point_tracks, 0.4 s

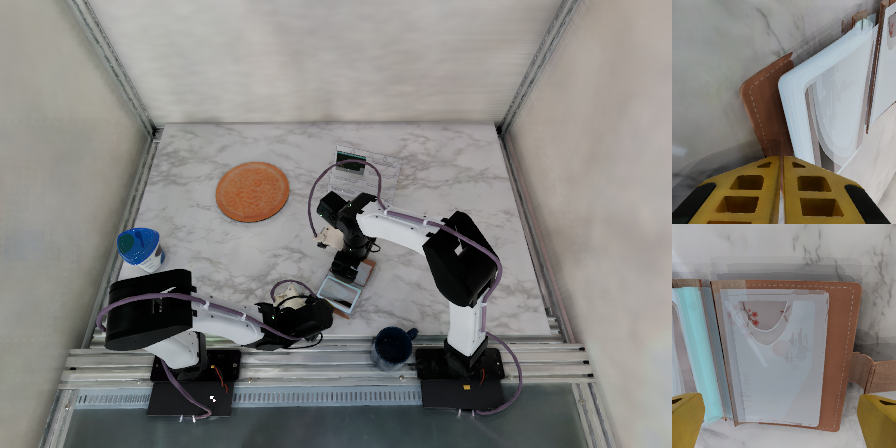R 45 101 998, 0 51 86, 44 -77 46, 77. L -20 213 967, 46 -8 88, 49 -81 -33, 0. Camera 954, 1 -51 -86
0: (355.7, 241.3, 0.894)
1: (345.4, 278.9, 0.976)
2: (361.2, 247.9, 1.020)
10: (302.3, 323.9, 0.861)
11: (330.1, 306.2, 0.964)
12: (326.2, 312.1, 0.970)

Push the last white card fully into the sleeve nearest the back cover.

0: (355.7, 241.6, 0.896)
1: (345.9, 278.9, 0.977)
2: (361.8, 248.3, 1.021)
10: (302.3, 323.9, 0.861)
11: (330.1, 306.2, 0.964)
12: (326.3, 312.1, 0.970)
